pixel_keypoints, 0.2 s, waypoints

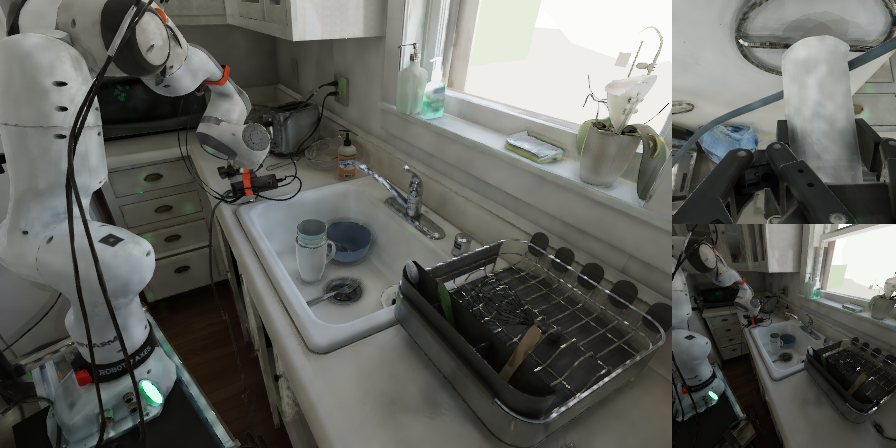R -328 -163 1182, -39 14 91, -87 27 -41, 51. Camera 589, 0 -84 -55

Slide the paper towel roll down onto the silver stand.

R407411499410424498392429501
